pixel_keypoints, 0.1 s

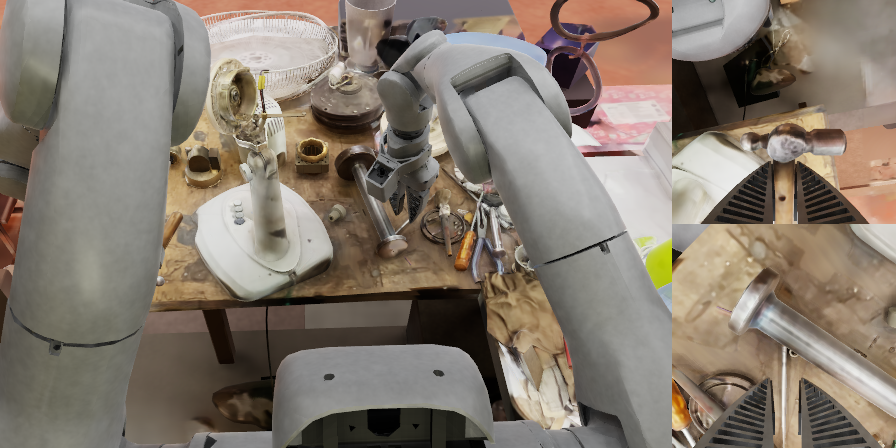R 137 -23 1111, 9 55 83, -77 -49 41, 25. L -298 57 912, 9 37 92, -98 -11 14, 19. Camera 868, 1 -65 -76

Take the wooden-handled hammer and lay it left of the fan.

R570426500578490501561475499 L294515600313540591324540596
